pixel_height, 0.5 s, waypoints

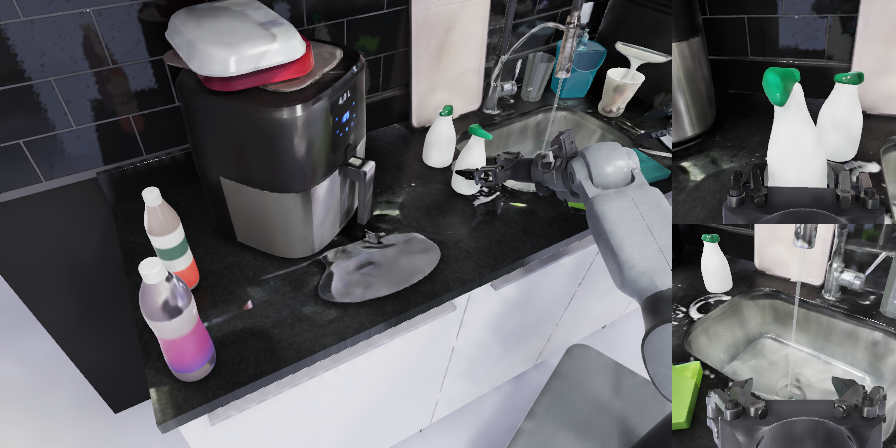R 709 563 922, -70 60 39, 49 0 87, 89. L 282 579 799, -58 43 69, 76 -1 65, 61. Camera 842, -1 68 73, 100 2 0

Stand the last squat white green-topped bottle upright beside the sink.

L475167230499507501484
